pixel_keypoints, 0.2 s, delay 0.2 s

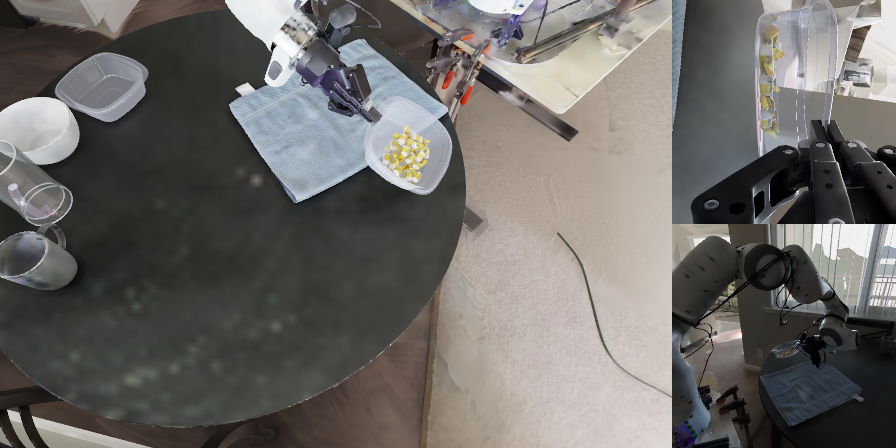R 70 -201 710, 73 67 12, 34 -21 -91, 6. Camera 695, 0 -45 -89

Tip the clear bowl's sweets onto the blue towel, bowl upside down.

R491270496537341493541334501
